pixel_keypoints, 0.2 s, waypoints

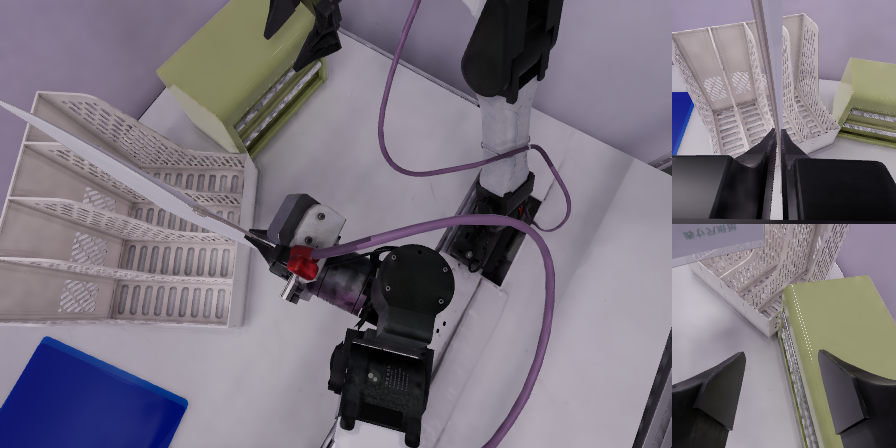R -81 -275 562, -74 66 11, -65 -75 9, 68. L -93 15 416, -90 -42 15, 44 -87 20, 4. Camera 736, -1 -25 -97

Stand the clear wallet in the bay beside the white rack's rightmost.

R506152500 L487544523396479514389501517
